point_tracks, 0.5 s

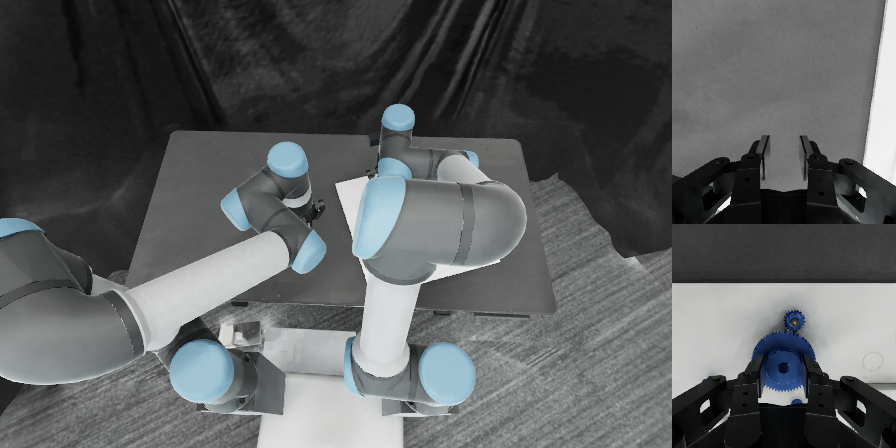R 154 -120 1174, 2 46 89, 96 -24 11, 31. L -91 1 1022, 2 45 89, 96 -25 11, 27. Camera 1046, -2 -46 -89
0: (391.0, 160.4, 1.067)
1: (378.6, 186.3, 1.171)
2: (394.6, 182.4, 1.177)
10: (296.6, 201.3, 0.915)
11: (310.1, 222.1, 1.024)
12: (292.9, 226.5, 1.019)

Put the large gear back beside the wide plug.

0: (391.8, 156.1, 1.051)
1: (384.2, 181.3, 1.157)
2: (390.6, 179.7, 1.159)
10: (296.6, 201.3, 0.915)
11: (310.2, 222.1, 1.024)
12: (292.8, 226.5, 1.019)
